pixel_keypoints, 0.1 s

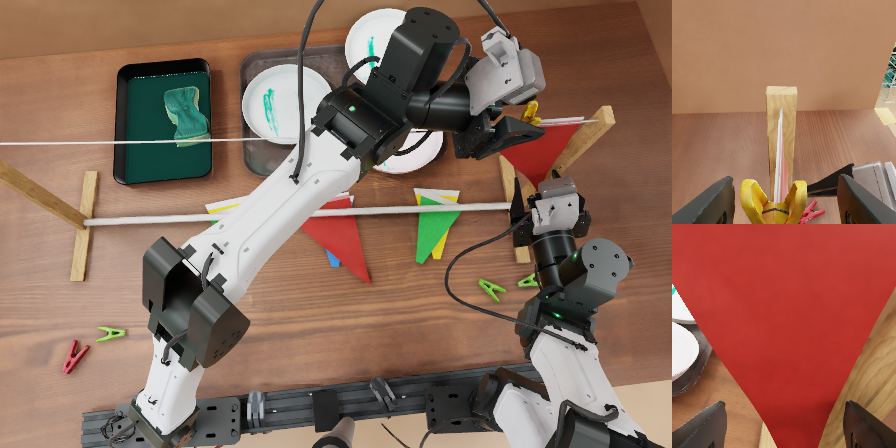R 307 -64 723, -4 -90 44, 94 -18 -28, 52. L 235 -132 577, 97 3 25, 6 94 -34, 48. Camera 853, 0 -32 -95

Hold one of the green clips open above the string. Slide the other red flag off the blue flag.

R721566490675463492729449489 L599301427702358425691277428
